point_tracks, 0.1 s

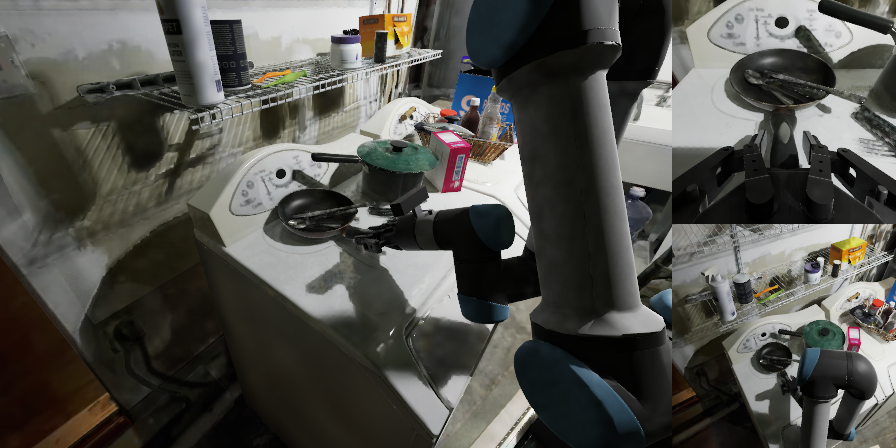R 74 26 720, -64 8 77, 68 -41 61, 42. Camera 478, 2 -81 -58
0: (410.9, 232.3, 0.628)
1: (359.5, 241.5, 0.701)
2: (376.1, 229.7, 0.739)

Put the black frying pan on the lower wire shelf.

0: (409.5, 233.2, 0.632)
1: (364.0, 238.2, 0.717)
2: (369.9, 234.0, 0.730)
